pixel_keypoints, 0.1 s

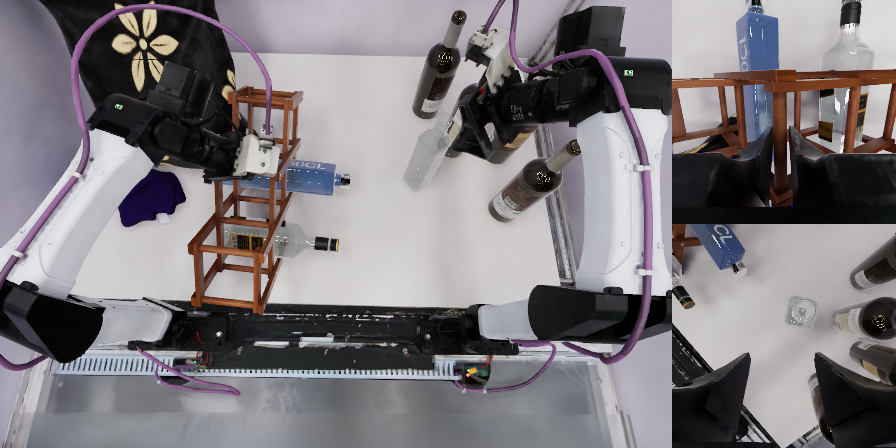R 222 -159 616, -55 -16 82, 64 -71 29, 67. L -160 -96 680, 59 17 79, -12 99 -12, 12. Camera 830, 0 -33 -94

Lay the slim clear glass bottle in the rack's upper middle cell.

R698329534618366540644320531 L356391500413430501415415499
